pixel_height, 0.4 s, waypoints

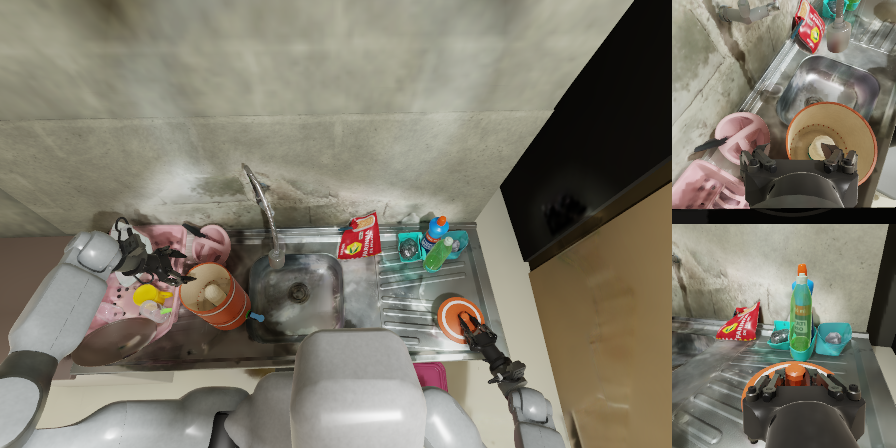R 440 1127 253, -32 37 88, 94 1 33, 30. L -431 948 354, 38 89 24, 51 2 -86, 82. Camera 1378, 1 88 47, 100 -1 0

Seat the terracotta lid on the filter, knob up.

R430309322491462500487 L154276371491527525506
